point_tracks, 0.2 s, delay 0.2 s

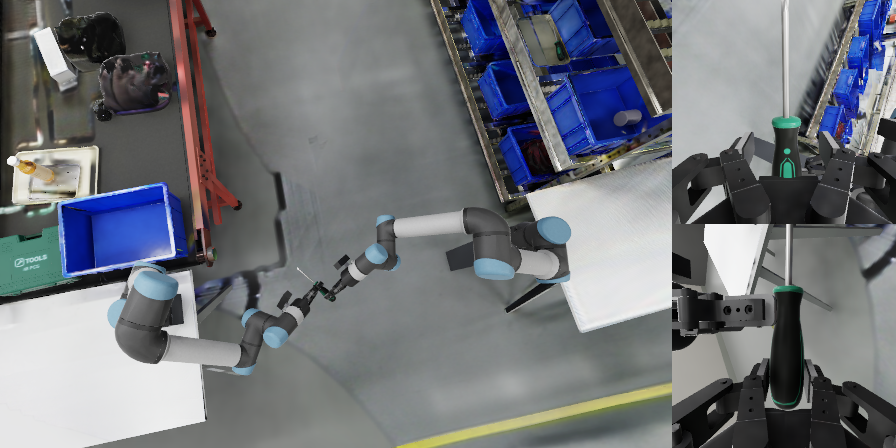R -23 287 1377, -63 63 45, 39 -25 89, 29. L -77 267 1379, 48 -45 75, 40 -65 -64, 59. Camera 1650, 0 -21 -98
0: (349.3, 277.7, 1.322)
1: (327.8, 296.6, 1.355)
2: (332.7, 291.4, 1.399)
10: (300.8, 307.5, 1.288)
11: (320.7, 283.8, 1.354)
12: (313.7, 293.9, 1.404)

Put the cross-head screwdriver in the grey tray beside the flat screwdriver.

0: (350.8, 276.5, 1.304)
1: (330.4, 294.1, 1.349)
2: (332.4, 292.0, 1.367)
10: (298.8, 309.6, 1.261)
11: (320.4, 283.5, 1.318)
12: (310.9, 297.1, 1.385)
